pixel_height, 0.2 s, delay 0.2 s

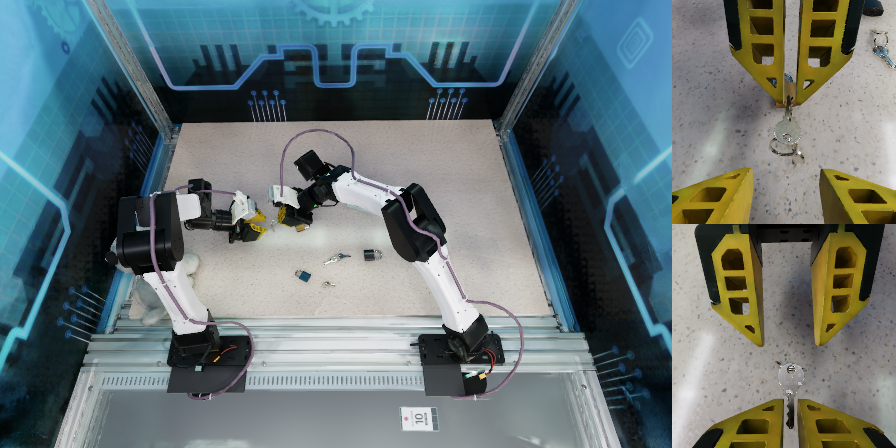R -156 878 530, -73 67 -14, -17 2 98, 4. L -213 892 521, 85 49 17, 21 -2 -98, 33. Camera 946, -1 86 51, 100 1 0

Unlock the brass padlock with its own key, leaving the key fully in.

R283221062499500499496 L263225054500500500501
